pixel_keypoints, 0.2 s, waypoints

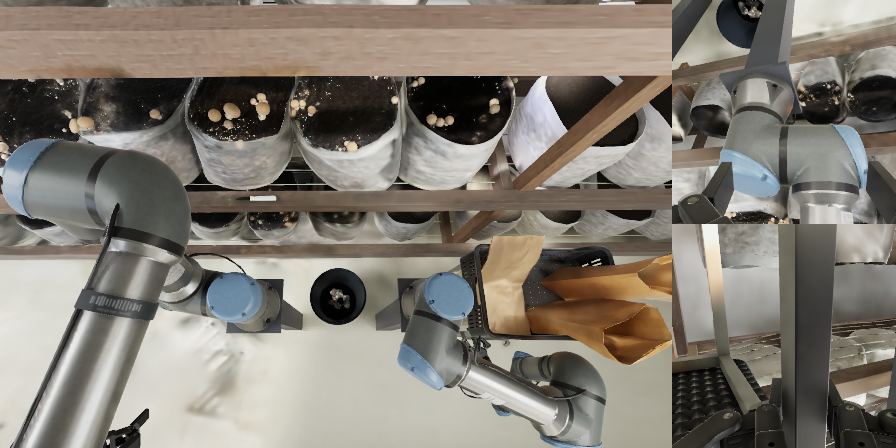R 542 453 1298, -39 -88 26, -92 37 -14, 29. L -390 337 580, 21 -22 95, -96 -21 16, 87. Camera 1931, 0 -35 -94

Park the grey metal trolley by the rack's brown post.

R643704500638655502620668498 L225857500268755501318783499
